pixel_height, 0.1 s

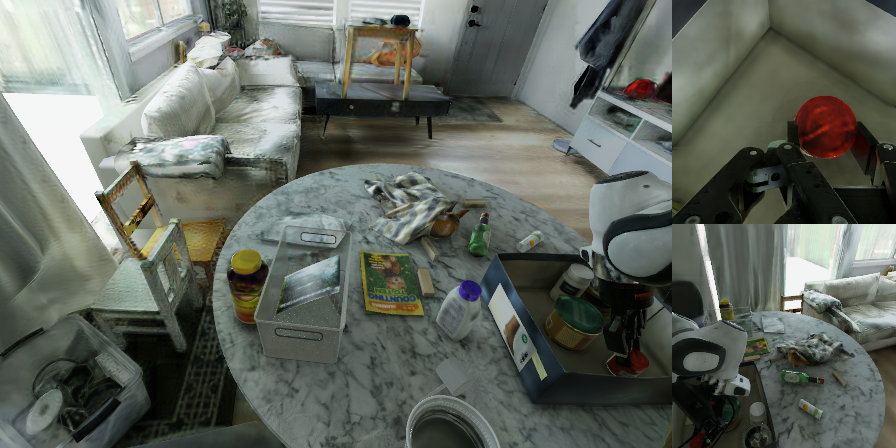R 585 546 324, 30 86 -41, -81 -1 -59, 43. Camera 595, 3 63 78, 100 -5 0

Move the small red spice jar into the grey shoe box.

R631355051501497500460
